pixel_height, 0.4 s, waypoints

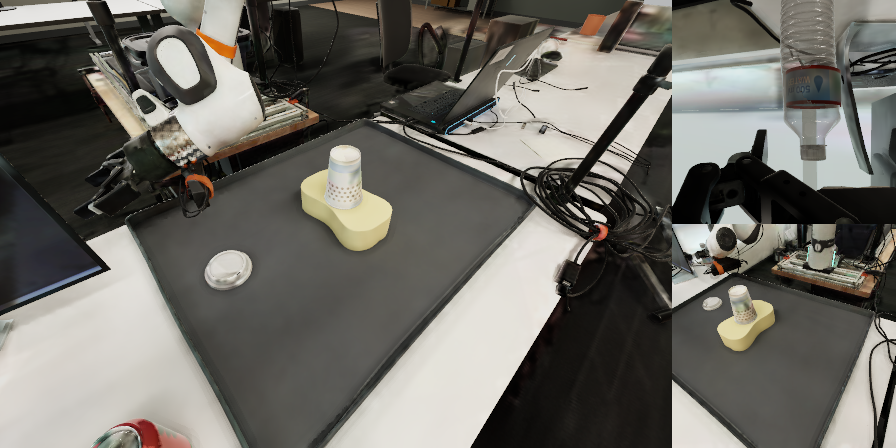R -425 310 356, -85 38 -36, 39 0 -92, 89. Camera 473, 1 72 70, 100 -1 0

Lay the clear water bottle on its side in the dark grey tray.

R037232120500515501500
